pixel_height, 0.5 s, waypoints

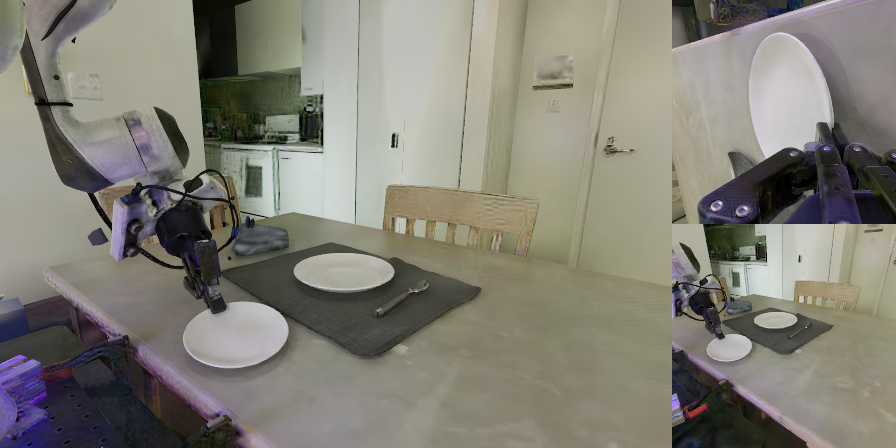R -181 259 529, 49 66 -57, -42 75 51, 5. Camera 296, 0 24 97, 100 0 0

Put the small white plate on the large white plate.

R211287068498499501495
